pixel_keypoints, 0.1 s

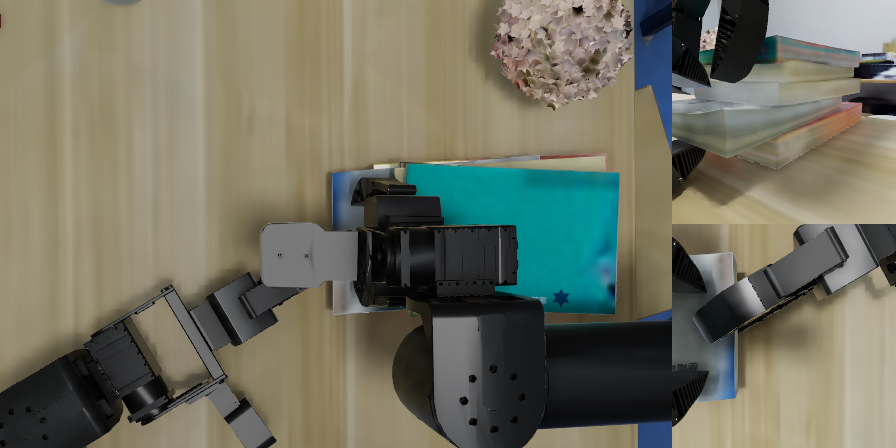R 28 15 939, -21 -2 98, -1 -100 -2, 62. L 11 21 970, 85 -50 17, -16 8 98, 44. Camera 1016, -1 2 -100

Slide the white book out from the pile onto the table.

R563529513534585512534461513 L413619504518527480521525524
